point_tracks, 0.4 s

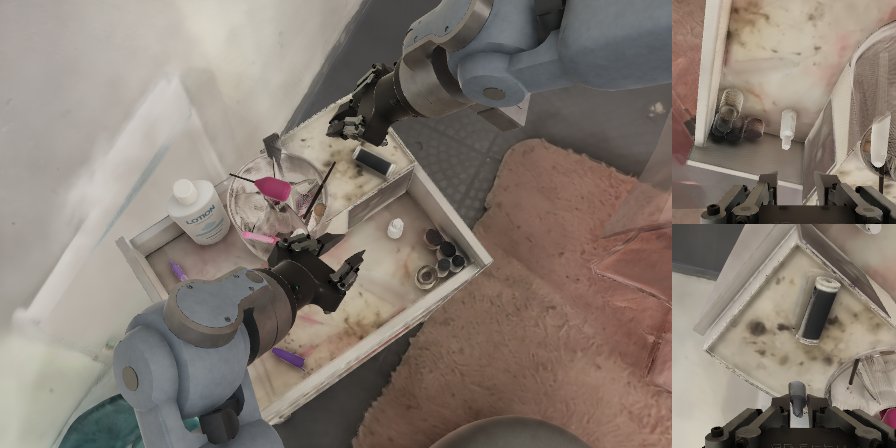R -3 -120 777, -50 11 86, -26 93 -27, 14. L 17 27 742, 47 -27 84, -77 -59 24, 30. Camera 876, 0 -28 -96
0: (388.7, 100.6, 0.674)
1: (336.9, 115.2, 0.782)
2: (329.7, 139.5, 0.773)
10: (297.6, 281.5, 0.641)
11: (334.1, 234.4, 0.748)
12: (366.6, 259.3, 0.736)

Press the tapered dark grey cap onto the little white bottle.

0: (420.4, 135.0, 0.656)
1: (364.0, 145.4, 0.764)
2: (358.2, 159.7, 0.759)
10: (297.3, 282.0, 0.641)
11: (333.5, 234.7, 0.748)
12: (366.5, 260.0, 0.736)
